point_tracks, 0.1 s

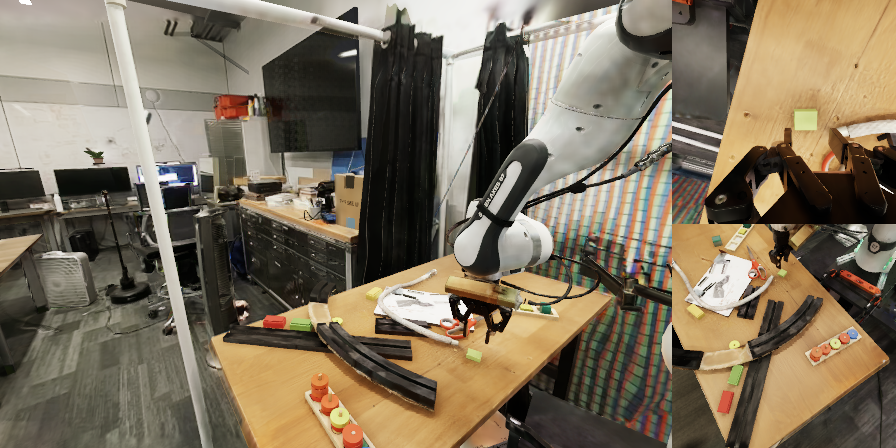R 350 277 727, 3 97 24, -82 -12 56, 42. Camera 518, -3 -97 -24
0: (480.7, 291.4, 0.698)
1: (490.3, 339.6, 0.709)
2: (463.0, 331.3, 0.745)

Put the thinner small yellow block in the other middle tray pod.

0: (479.6, 302.7, 0.704)
1: (490.7, 350.7, 0.715)
2: (460.8, 341.1, 0.753)
